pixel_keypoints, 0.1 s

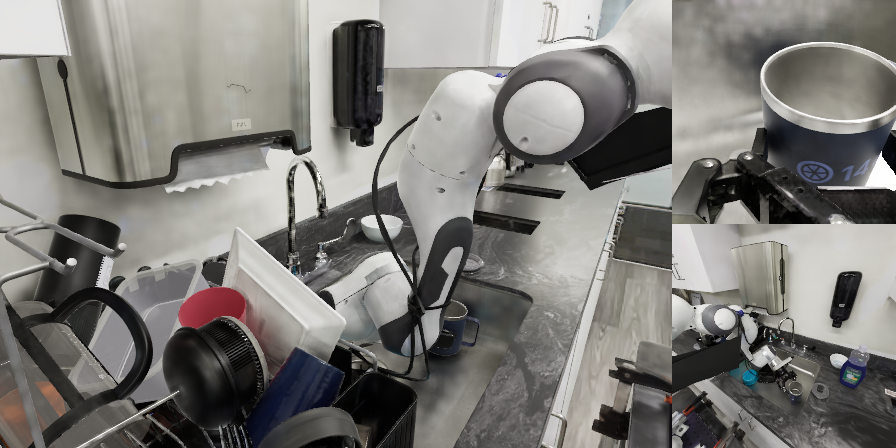R 226 228 936, 72 24 65, 58 30 -75, 84. Camera 589, -1 -94 -33

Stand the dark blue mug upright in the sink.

R569653498593651480615671510
